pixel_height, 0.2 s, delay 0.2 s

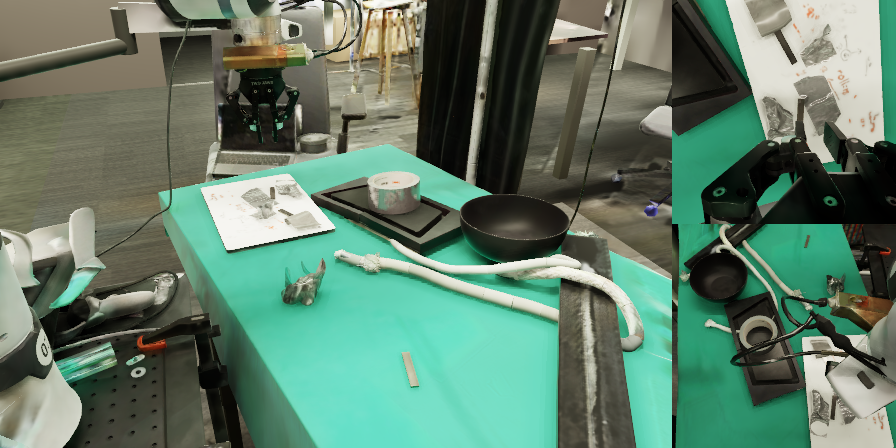R -132 366 966, 4 100 -5, -99 4 -13, 20. Camera 493, 0 50 86, 100 0 0

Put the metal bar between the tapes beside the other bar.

R267136121500500501501
